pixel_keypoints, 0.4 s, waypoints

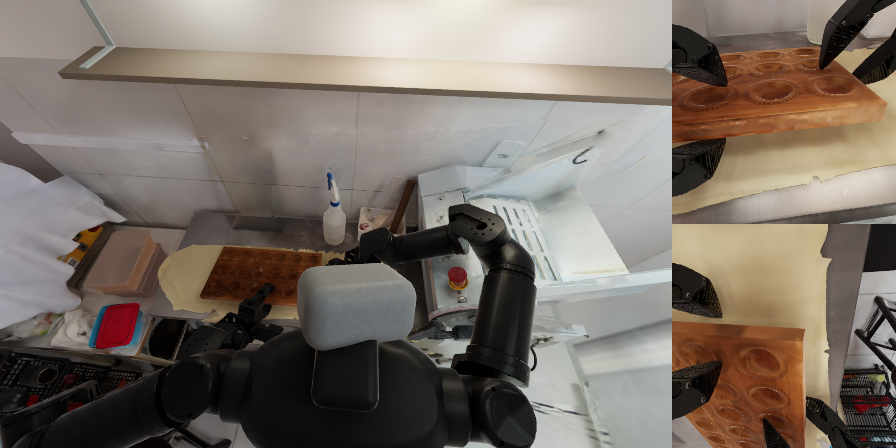R -75 211 953, -64 41 65, -76 -45 -46, 45. L -226 248 929, 25 -19 95, -18 95 24, 52. Camera 942, 0 -57 -82

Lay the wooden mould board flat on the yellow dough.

R506571484493592492475579481 L414642481431633485435601486
